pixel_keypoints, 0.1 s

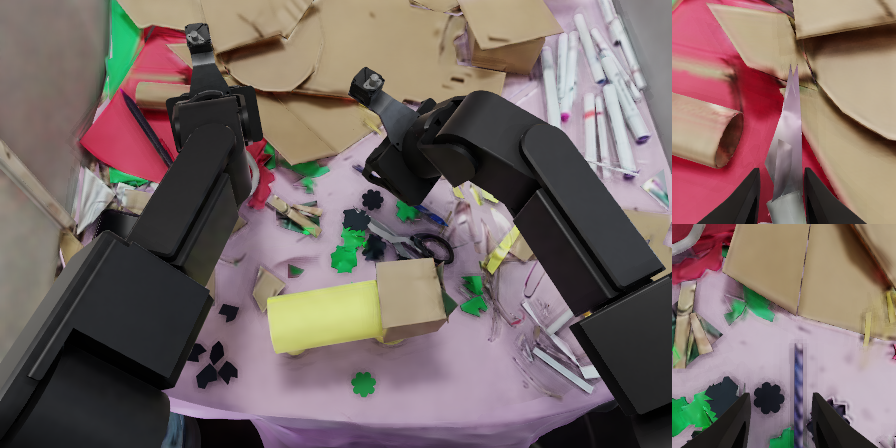R 52 -71 663, -45 6 89, 58 -74 34, 35. L -155 -146 734, -17 -28 94, 97 -18 12, 26. Camera 657, 3 -38 -92

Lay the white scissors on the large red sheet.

R604372532533428530560377530 L381344496400326496369335498
